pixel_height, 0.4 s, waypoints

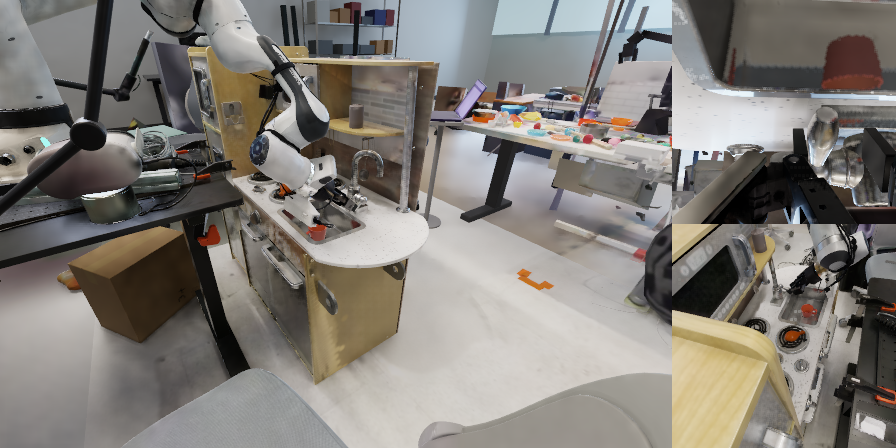R 37 409 830, 60 65 47, -62 1 78, 40. Camera 447, 0 49 87, 100 0 0

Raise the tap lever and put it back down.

R351209027502502501499
